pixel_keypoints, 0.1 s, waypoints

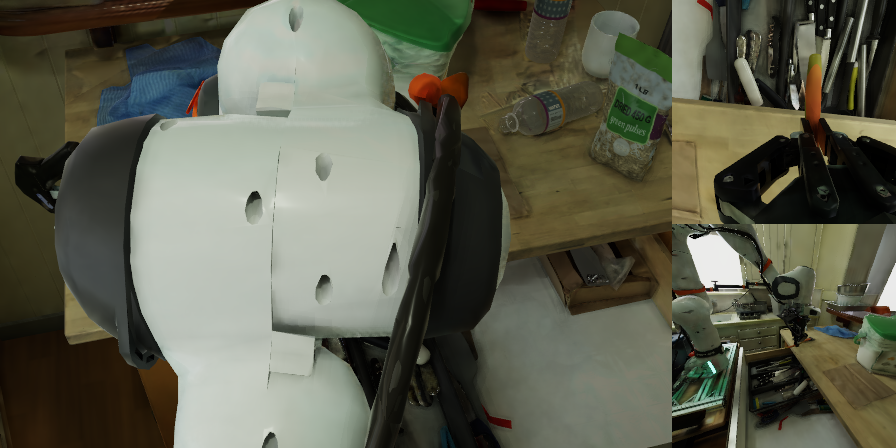R -1 41 1023, 1 69 72, -94 25 -22, 13. Camera 860, 0 -67 -74

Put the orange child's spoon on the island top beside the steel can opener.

R456402562468498553454502556
